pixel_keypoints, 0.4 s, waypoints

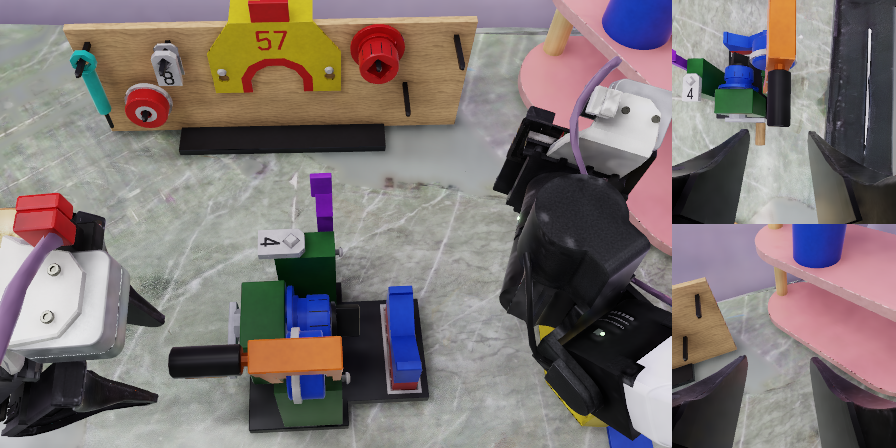R 211 -77 592, 34 -80 49, 94 32 -14, 51. L -124 84 412, 82 21 53, 4 90 -43, 49. Camera 706, -1 -51 -86

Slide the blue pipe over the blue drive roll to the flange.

R726428520720253500801291494 L115661500303772502312624497
